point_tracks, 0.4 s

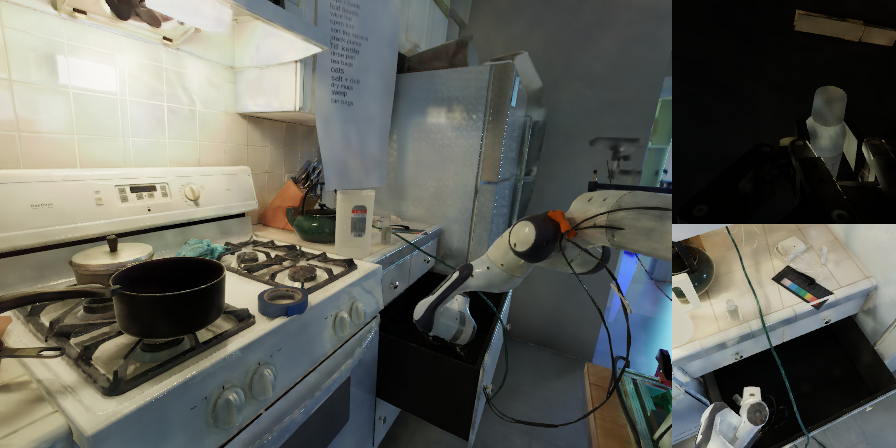R 271 532 1137, -37 90 23, -19 18 -97, 30. Camera 328, 5 -98 -21
0: (428.9, 348.9, 1.109)
1: (413.5, 372.3, 1.161)
2: (414.2, 381.3, 1.113)

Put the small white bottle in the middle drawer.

0: (427.6, 354.9, 1.124)
1: (412.6, 380.4, 1.162)
2: (412.9, 384.2, 1.142)
